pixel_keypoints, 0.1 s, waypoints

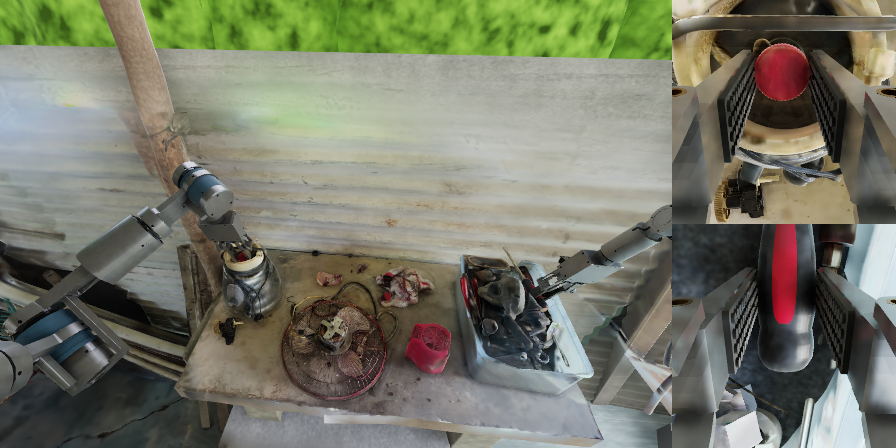R 569 205 823, -15 60 79, 99 10 11, 30. L -274 94 852, 0 51 86, 100 -1 0, 28. Base. Camera 799, 0 -78 -63

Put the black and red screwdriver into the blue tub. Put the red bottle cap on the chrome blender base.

R732581500696609503702610499 L394519500410548500404548500 B500500501
